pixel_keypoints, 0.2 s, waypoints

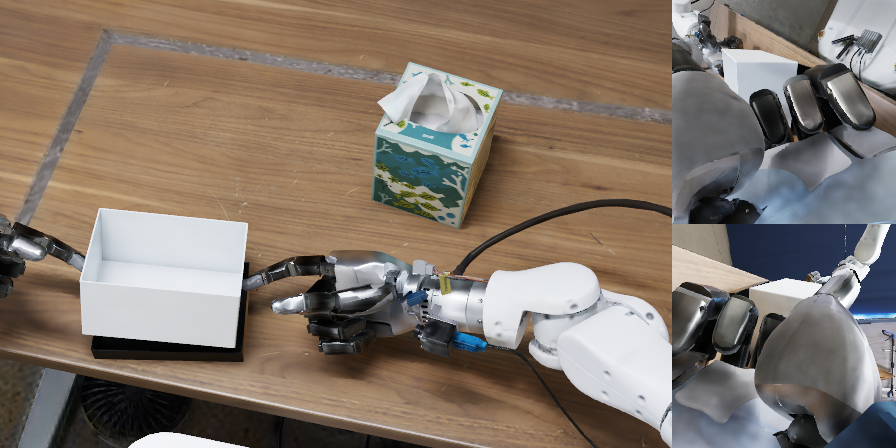R -68 82 1043, -91 27 -32, 36 12 -92, 95, tips -32 -116 241, -31 -228 239, -3 -143 149, 20 -140 146, 38 -145 136. L -278 45 1026, 92 33 -21, 16 18 97, 95, tips -32 112 242, -35 223 241, -4 148 149, 15 150 144, 34 154 132. Camera 1017, 0 -55 -84

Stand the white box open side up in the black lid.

R539554497417594497452628497i500500500 L142501507260573505212548506
